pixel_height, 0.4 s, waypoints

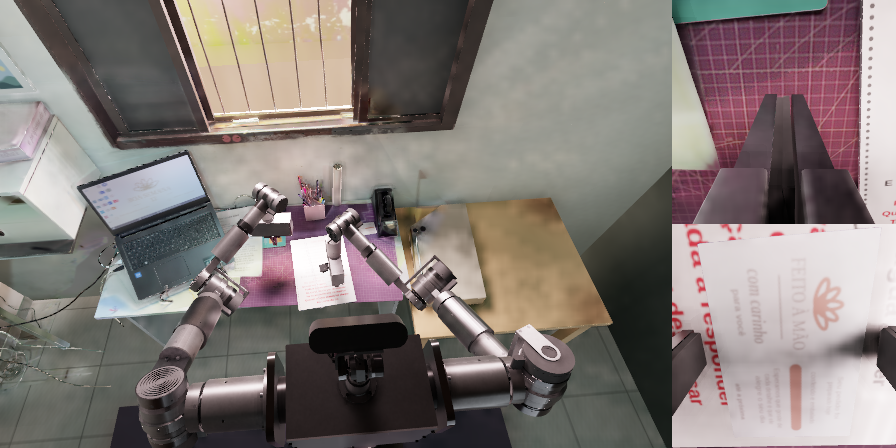R -25 1291 649, 0 100 0, -16 0 99, 67. L -248 1222 755, 0 100 0, 100 0 1, 0. Camera 1314, -1 83 56, 100 2 0

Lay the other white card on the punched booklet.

R340263064512500502460 L275242092500500500501
